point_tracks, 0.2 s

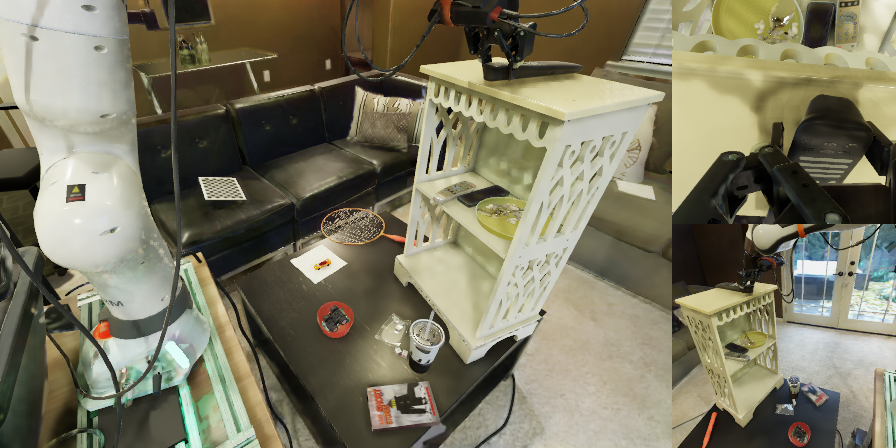R 337 -312 673, 41 61 68, -48 -49 73, 56. Camera 912, -2 -81 -59
0: (495.7, 10.5, 0.592)
1: (516.4, 75.0, 0.645)
2: (485.0, 69.4, 0.701)

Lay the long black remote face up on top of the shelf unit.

0: (492.7, 12.6, 0.599)
1: (503.9, 73.5, 0.672)
2: (489.3, 70.6, 0.697)
